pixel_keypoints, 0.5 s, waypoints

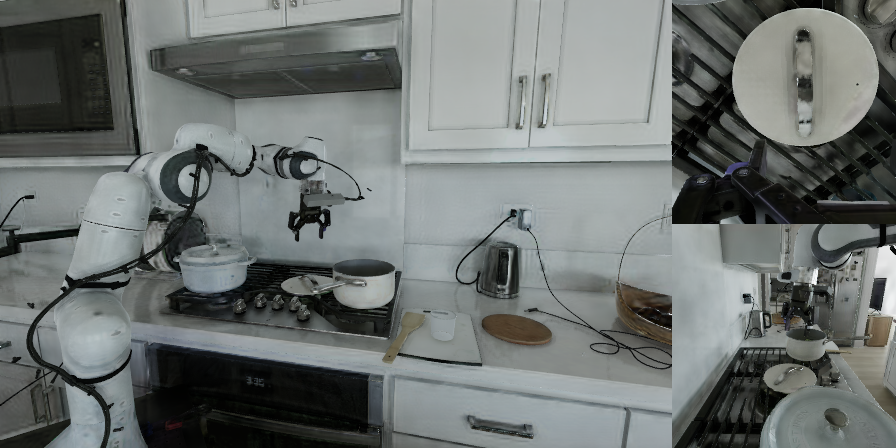R -94 55 1218, -6 96 29, -87 9 -48, 87. Camera 476, -1 -99 -16

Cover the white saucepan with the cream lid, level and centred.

R475476509487522509460527507
